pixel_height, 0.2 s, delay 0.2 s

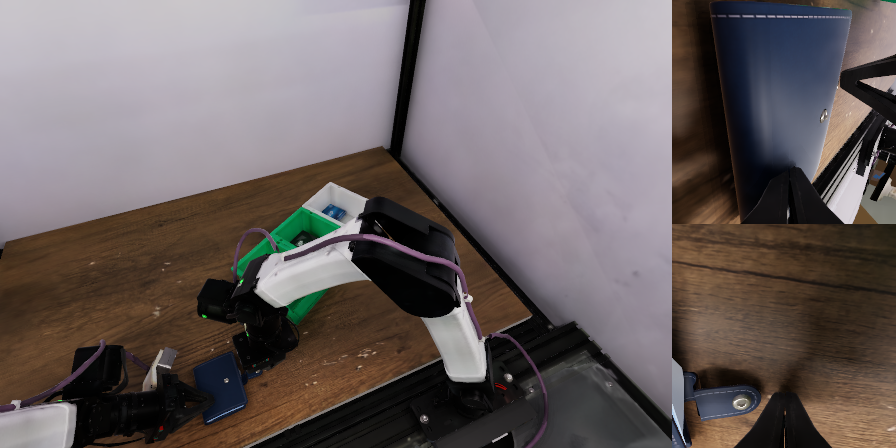R -130 692 294, -7 100 -7, 87 9 48, 0. L -228 679 222, 74 59 33, 52 -81 27, 0. Camera 707, 0 72 70, 100 0 0

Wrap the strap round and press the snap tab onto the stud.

R263366014503499499500 L207401028500500500500
